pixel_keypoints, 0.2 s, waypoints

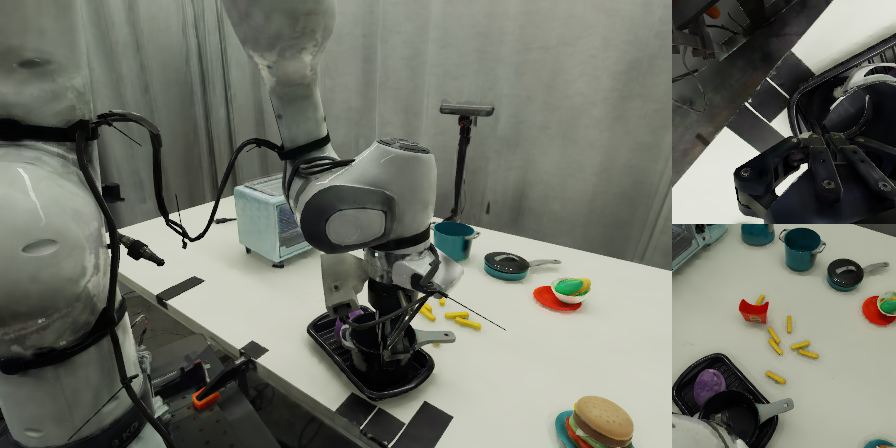R 83 215 593, -1 91 42, -8 -42 90, 4. Camera 496, 0 -93 -37

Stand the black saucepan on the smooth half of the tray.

R557607498553708502551693495
